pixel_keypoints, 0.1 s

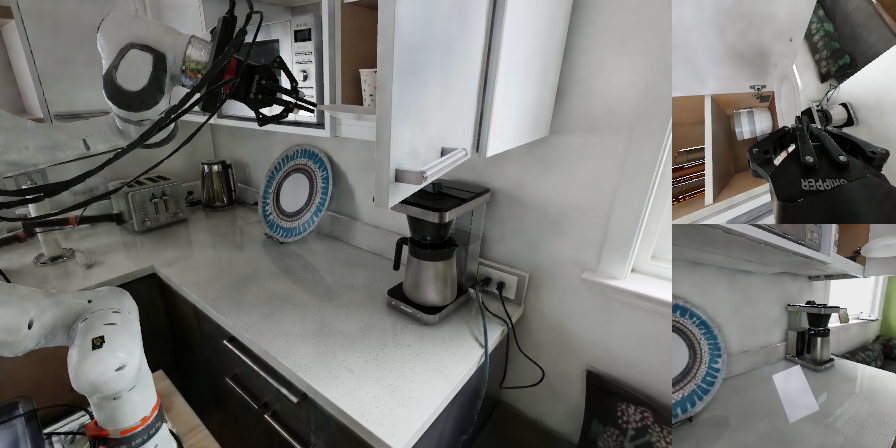R -49 -218 691, 94 26 22, -33 89 32, 2. Camera 643, -2 -93 -36

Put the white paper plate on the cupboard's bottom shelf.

R416282503480306510478320507
